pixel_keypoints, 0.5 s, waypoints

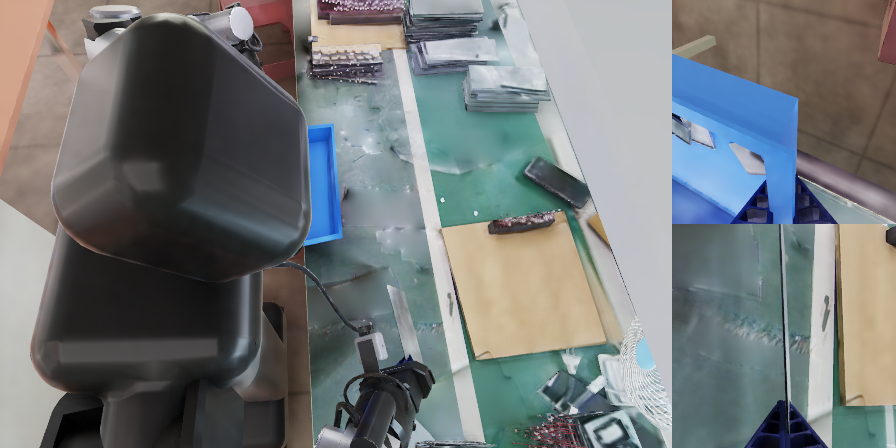R 132 246 788, 30 -25 92, 85 -37 -38, 2. L -156 -217 1096, 28 76 58, -15 -56 81, 11. Camera 948, 0 -43 -90

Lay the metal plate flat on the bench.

R559744580572685559579682560 L454297509469360504470364512
